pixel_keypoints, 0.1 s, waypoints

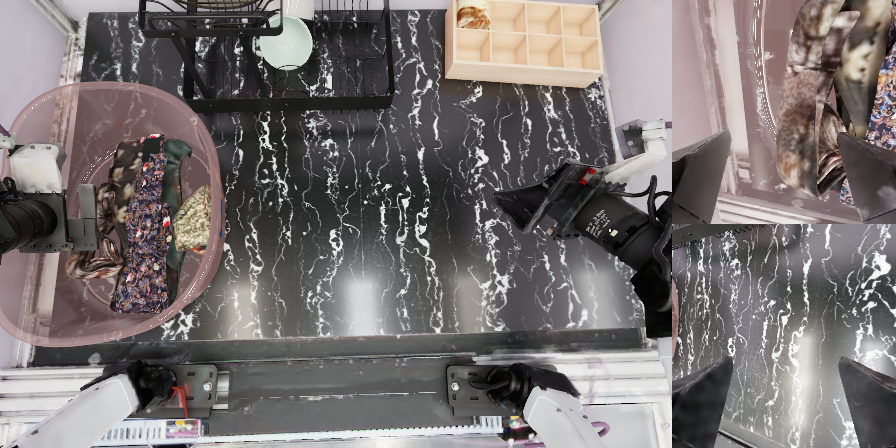R 269 -40 534, -42 -60 68, 85 -1 52, 87. L -452 14 615, -24 -16 96, 97 0 24, 87. Camera 718, 2 -19 -98

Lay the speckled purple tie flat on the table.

R759538500 L216470525301435490237437540
